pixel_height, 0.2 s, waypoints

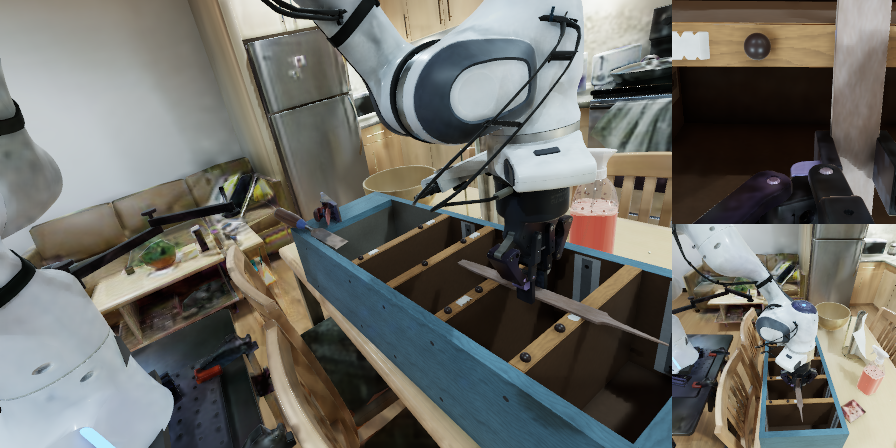R 193 305 365, 1 100 1, 87 -1 50, 22. Camera 483, -9 39 92, 97 24 0

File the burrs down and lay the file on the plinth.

R536299167499500501479
